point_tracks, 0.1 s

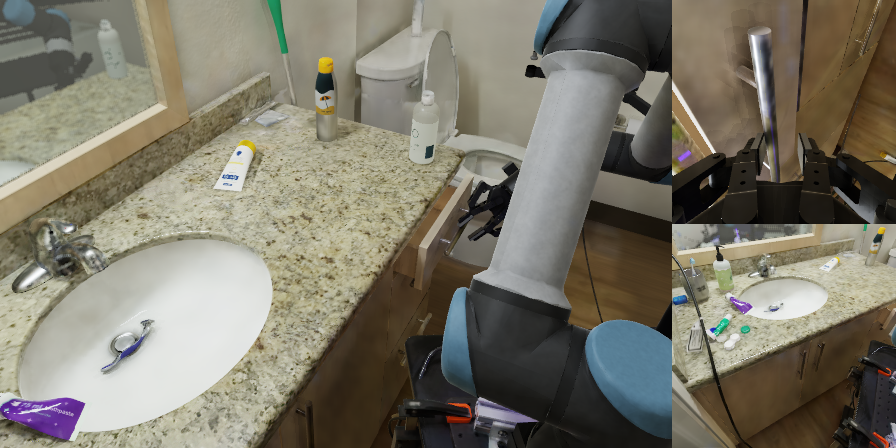R 290 7 1138, -76 61 23, 64 76 12, 30. Camera 631, 0 -79 -62
0: (517.4, 192.7, 1.110)
1: (463.5, 218.5, 1.135)
2: (477.8, 236.1, 1.141)

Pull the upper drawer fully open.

0: (521.8, 192.3, 1.104)
1: (468.7, 220.5, 1.131)
2: (483.9, 237.5, 1.135)
